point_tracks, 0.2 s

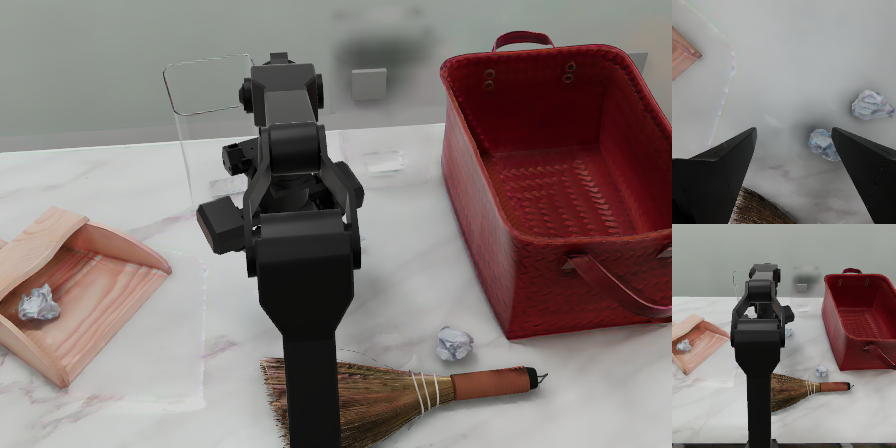R -67 25 1004, -9 63 77, 89 -30 35, 69. Camera 762, 0 -74 -67
0: (284.1, 177.4, 0.912)
1: (245.9, 256.5, 0.989)
2: (312.9, 233.6, 1.020)

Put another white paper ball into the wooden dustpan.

0: (325.8, 181.2, 0.909)
1: (286.1, 259.2, 0.988)
2: (355.0, 240.9, 1.012)
